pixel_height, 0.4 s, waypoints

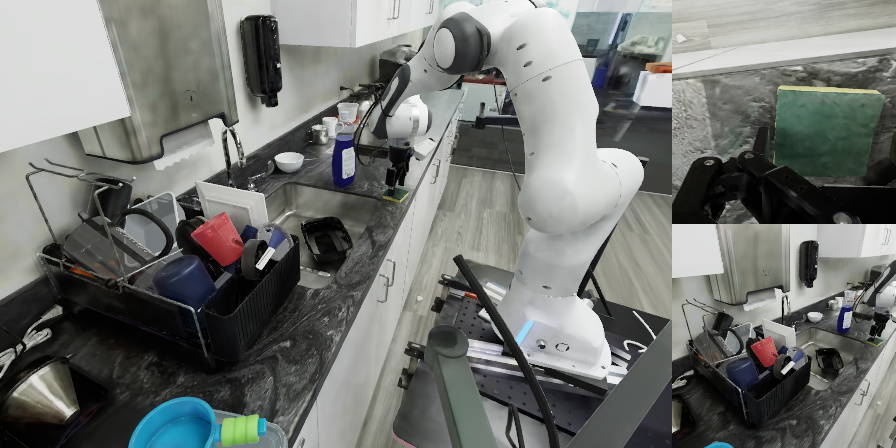R 214 568 1146, 0 100 -1, -51 -1 -86, 88. Camera 741, 0 53 85, 100 0 0

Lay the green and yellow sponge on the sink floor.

R396194158501503500500
